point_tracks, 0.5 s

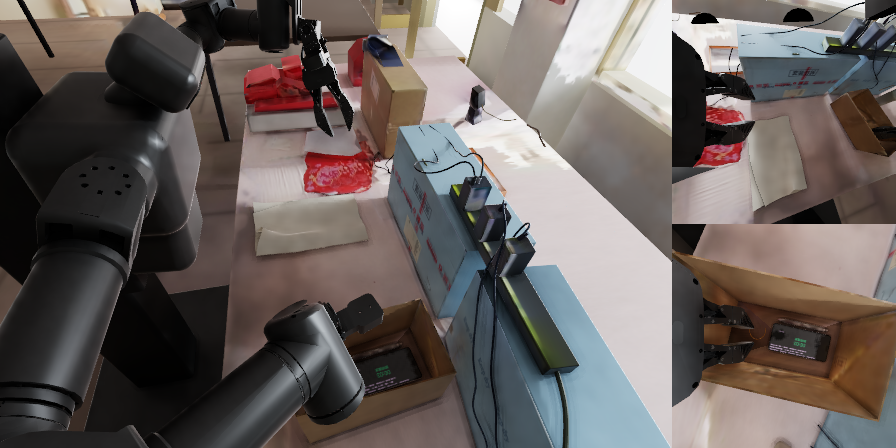R -13 318 696, 9 64 76, 49 64 -59, 28. L 11 -255 946, 36 82 45, -93 27 25, 43. Camera 788, 0 -69 -72
0: (321.7, 364.6, 0.604)
1: (323.6, 374.0, 0.710)
2: (335.1, 396.0, 0.682)
10: (323.3, 84.7, 0.892)
11: (329.1, 133.1, 0.954)
12: (351.0, 125.2, 0.938)

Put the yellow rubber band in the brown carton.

0: (321.3, 335.8, 0.528)
1: (320.0, 341.7, 0.646)
2: (344.3, 385.5, 0.592)
10: (323.3, 84.7, 0.892)
11: (329.0, 133.2, 0.954)
12: (351.1, 125.2, 0.938)
